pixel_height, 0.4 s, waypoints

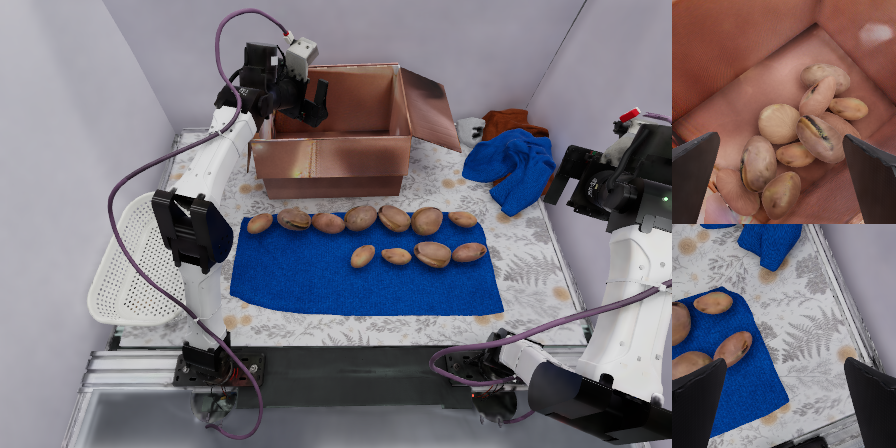R 432 543 374, 28 67 69, 92 1 -39, 84. L -78 573 680, 53 47 71, 80 1 -60, 92. Camera 852, -2 86 51, 100 2 0

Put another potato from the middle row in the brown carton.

R576199308500500500501 L318123302493501505473
